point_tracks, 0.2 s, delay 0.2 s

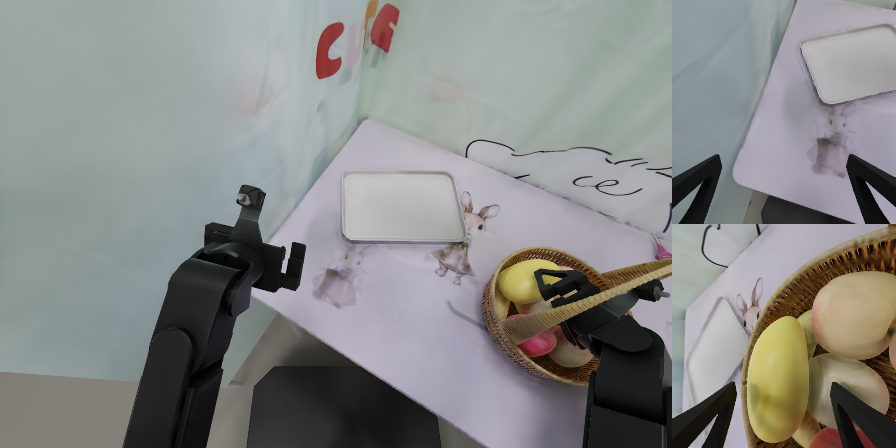R 392 119 547, 0 -32 95, 58 77 25, 74. L -107 30 487, 18 -24 95, 97 22 -12, 99. Base. Camera 648, 0 -50 -87
0: (606.2, 332.2, 0.433)
1: (539.7, 270.3, 0.535)
2: (560.3, 306.9, 0.559)
10: (232.7, 271.9, 0.373)
11: (304.9, 251.2, 0.480)
12: (236.4, 234.3, 0.494)
base: (0.000, 0.000, 0.000)

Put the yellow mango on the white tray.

0: (591.6, 314.6, 0.454)
1: (530.0, 258.7, 0.557)
2: (550.7, 294.0, 0.580)
10: (232.7, 272.1, 0.373)
11: (304.9, 251.3, 0.480)
12: (236.4, 234.5, 0.494)
base: (0.000, 0.000, -0.001)
